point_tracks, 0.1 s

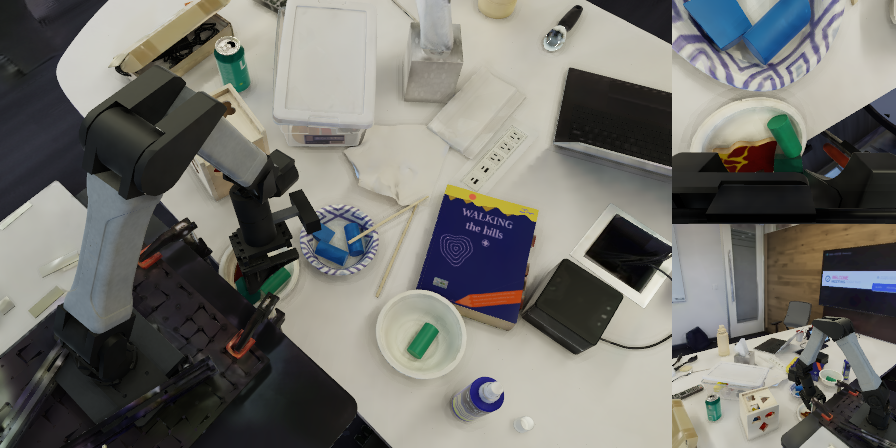R -161 99 938, 11 72 68, 38 60 -70, 55. Camera 932, 0 -45 -89
0: (231.4, 231.4, 0.856)
1: (242.5, 264.9, 0.964)
2: (253.0, 292.7, 0.912)

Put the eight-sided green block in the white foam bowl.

0: (232.3, 235.8, 0.858)
1: (242.2, 270.0, 0.964)
2: (252.8, 297.5, 0.912)
